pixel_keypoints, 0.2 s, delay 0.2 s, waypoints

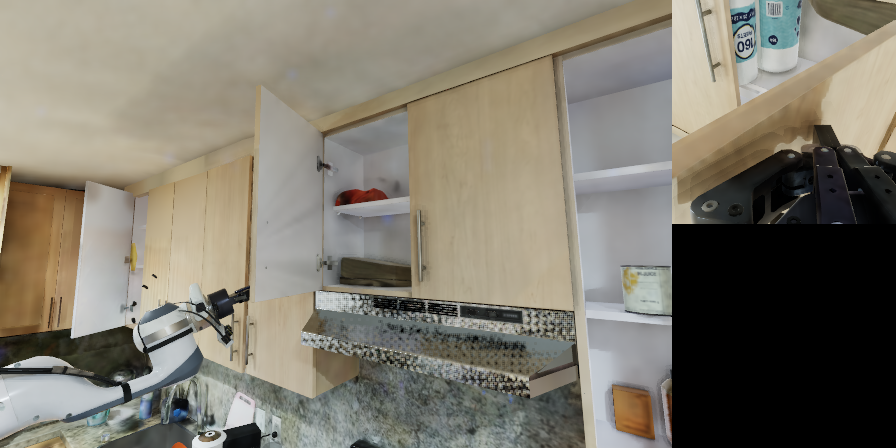R -198 176 913, 86 -33 39, -37 12 92, 0. Camera 1062, 0 -99 12

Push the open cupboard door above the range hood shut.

R412612476454589481453588472
